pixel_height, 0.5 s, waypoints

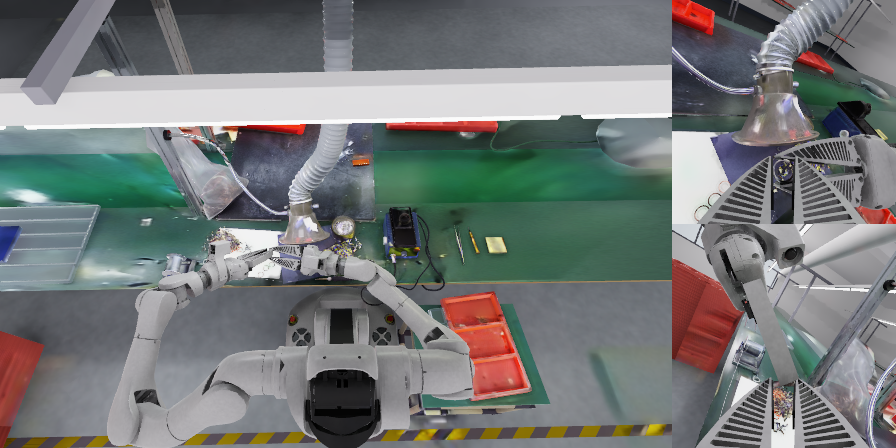R -240 1125 559, -96 12 25, 16 -48 86, 22. L -259 1110 556, 62 51 60, 78 -47 -41, 21. Camera 1306, -1 86 52, 100 2 0

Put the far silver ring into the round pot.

R273253180500500500497 L267253195500500500511
